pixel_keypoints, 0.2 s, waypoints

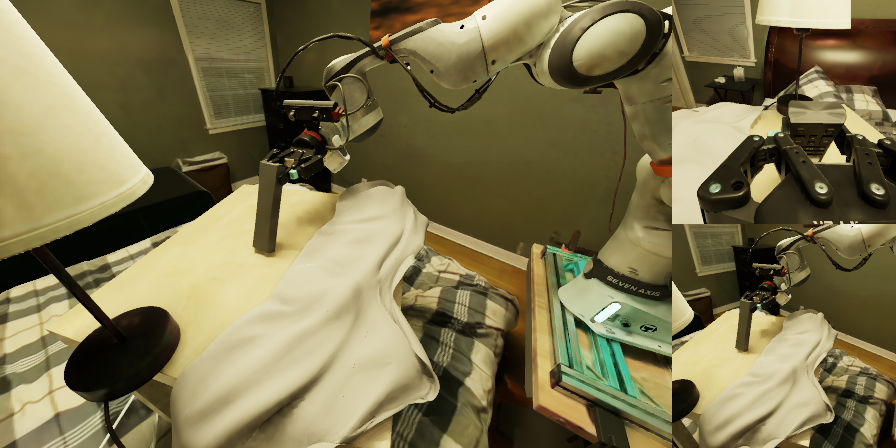R -129 -95 474, -48 61 -63, -87 -24 42, 50. Camera 335, -3 -82 -57

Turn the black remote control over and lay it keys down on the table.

R481397579459435614449432574
